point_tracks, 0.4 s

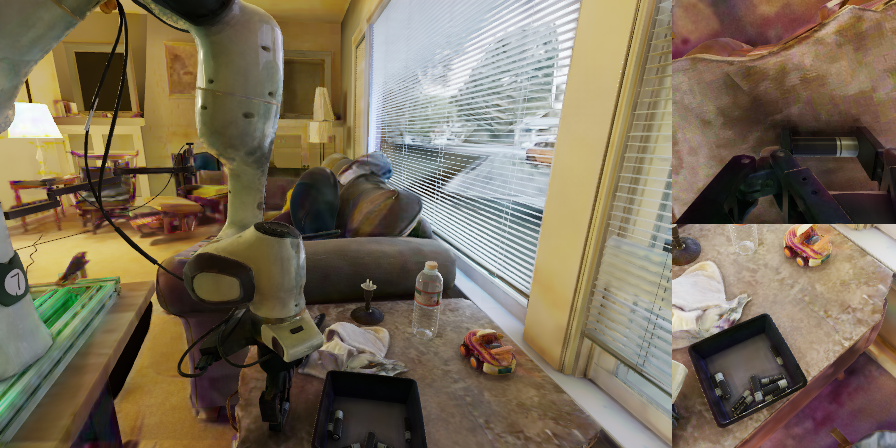R -100 336 588, -4 96 27, 11 -27 96, 50. Camera 503, 2 -96 -28
0: (279.4, 355.1, 0.555)
1: (274.3, 429.4, 0.554)
2: (285.2, 397.3, 0.621)

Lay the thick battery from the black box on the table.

0: (281.0, 356.5, 0.554)
1: (281.0, 420.4, 0.574)
2: (285.4, 406.7, 0.602)
